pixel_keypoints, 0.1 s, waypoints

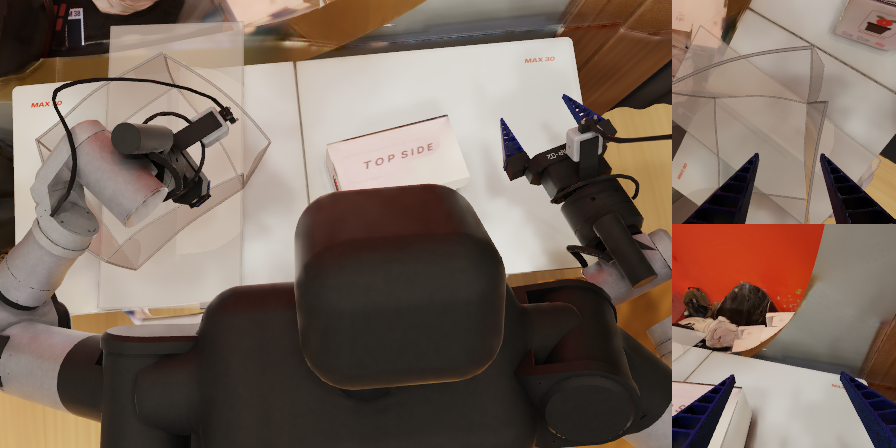R 305 -172 1024, -36 -84 40, 93 -36 7, 103. L -222 -92 1048, 18 -13 97, 60 80 0, 63. Camera 1239, 0 -16 -99

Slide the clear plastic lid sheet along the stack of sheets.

L334420498379449499352388500
